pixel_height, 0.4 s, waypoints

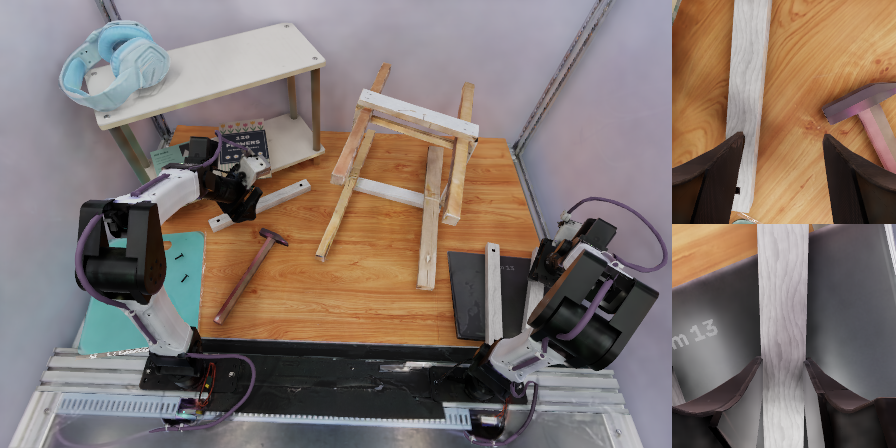R 525 810 405, 23 86 45, 91 -2 -42, 30. L -206 761 571, 49 76 42, 60 5 -80, 54. Camera 846, 2 82 57, 100 -3 0

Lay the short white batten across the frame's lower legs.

R534256124502499524470 L256200193473476439522
